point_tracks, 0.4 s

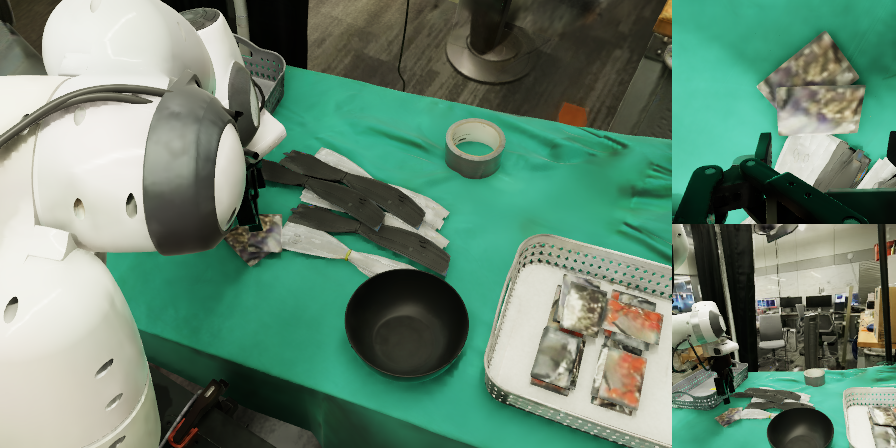R -120 -24 1101, 14 64 75, -3 -76 65, 80. Camera 961, 0 -56 -83
0: (239.5, 152.7, 1.010)
1: (256.7, 233.2, 1.068)
2: (259.4, 185.0, 1.134)

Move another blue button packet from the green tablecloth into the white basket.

0: (261.4, 160.3, 1.024)
1: (263.3, 240.2, 1.082)
2: (264.8, 192.1, 1.148)
